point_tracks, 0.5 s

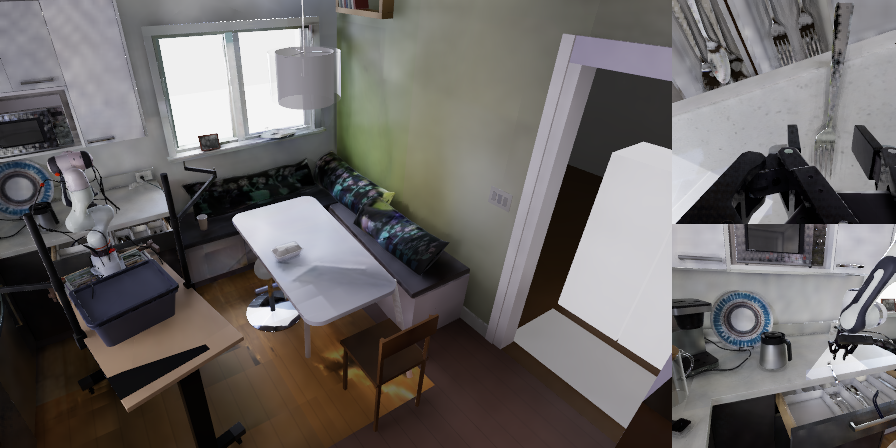R -1676 -46 2936, -5 73 68, -98 10 -18, 45. Camera 1583, 0 -85 -52
0: (88.3, 204.3, 2.854)
1: (99.4, 217.0, 2.941)
2: (89.3, 217.9, 2.930)

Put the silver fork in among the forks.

0: (85.1, 203.9, 2.854)
1: (96.4, 216.6, 2.941)
2: (86.4, 217.4, 2.932)
